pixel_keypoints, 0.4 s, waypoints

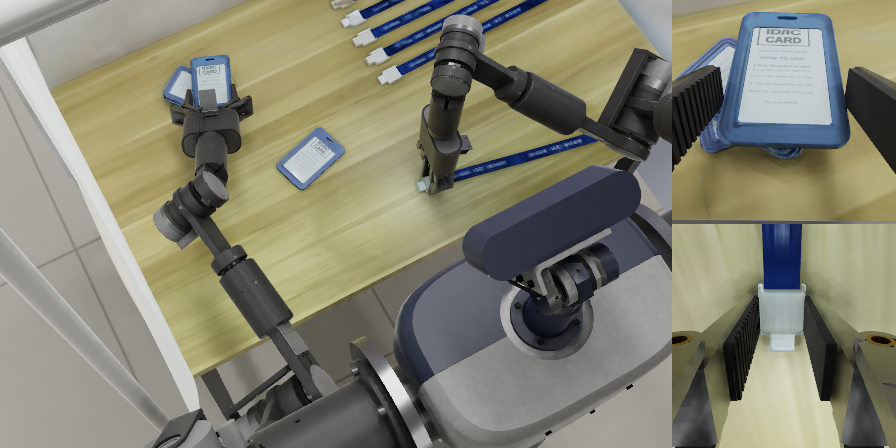R 163 -75 1644, 1 37 93, 30 89 -35, 25. L -213 -225 1657, -11 -52 85, 99 -12 5, 67. Camera 1518, 0 -37 -93

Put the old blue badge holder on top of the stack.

R601387500592420499599448501 L370358508386303506343316505
